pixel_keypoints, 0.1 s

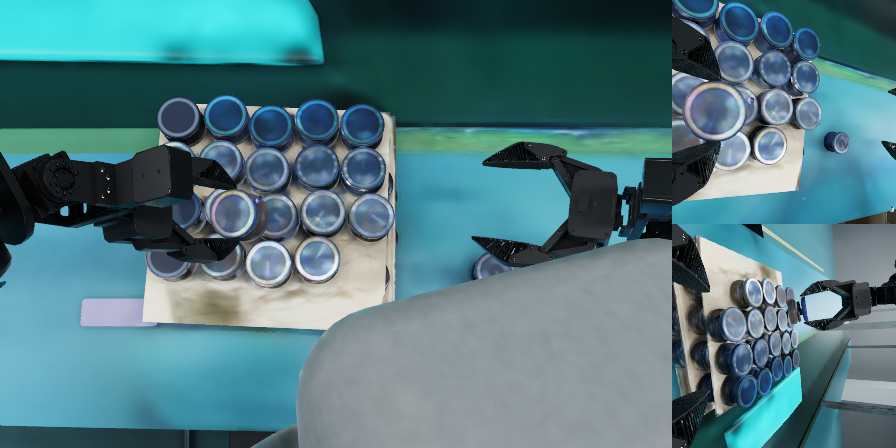R 169 -30 770, -93 -10 36, 19 -96 20, 92. L -126 -12 757, 59 8 80, 8 99 -15, 61. Camera 948, 0 -19 -98

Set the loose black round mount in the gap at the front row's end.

R700494510599565494598433493 L388465486446540495457468490
